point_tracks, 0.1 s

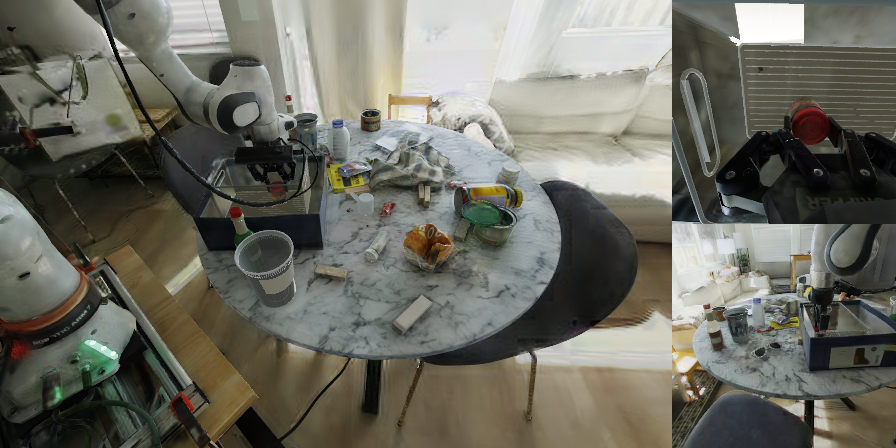R -174 -108 910, 7 73 69, -100 3 7, 45. Camera 576, -6 -73 -68
0: (269.0, 152.4, 0.828)
1: (288.6, 187.5, 0.908)
2: (267.0, 188.3, 0.912)

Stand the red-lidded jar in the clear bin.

0: (269.0, 152.4, 0.828)
1: (282.9, 187.7, 0.909)
2: (272.7, 188.1, 0.911)
